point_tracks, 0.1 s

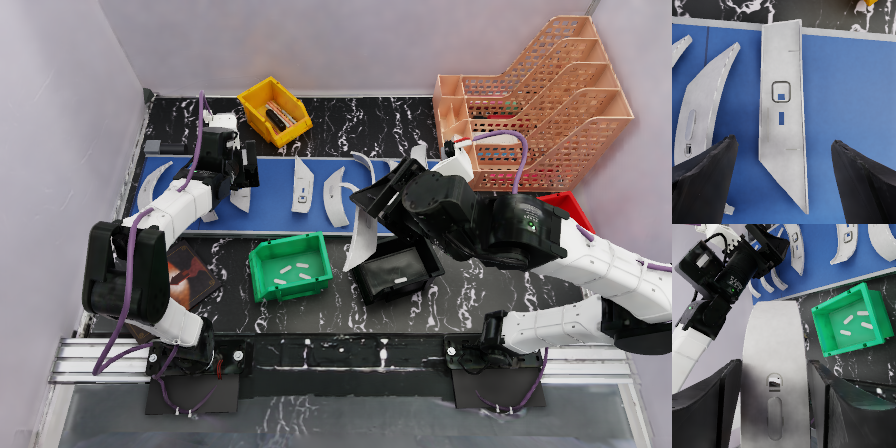R 54 -33 688, -46 -42 78, 65 44 62, 45. L -234 -116 1012, -6 -35 94, 100 -7 4, 68. Camera 946, 1 -49 -87
0: (416.0, 236.8, 0.594)
1: (357.3, 193.3, 0.668)
2: (382.2, 212.8, 0.708)
10: (226.2, 188.0, 0.899)
11: (254.2, 172.8, 1.013)
12: (216.1, 175.4, 1.010)

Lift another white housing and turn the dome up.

0: (416.0, 236.8, 0.594)
1: (366.2, 200.3, 0.681)
2: (374.0, 206.3, 0.694)
10: (229.2, 193.3, 0.935)
11: (256.1, 179.6, 1.050)
12: (218.9, 181.8, 1.046)
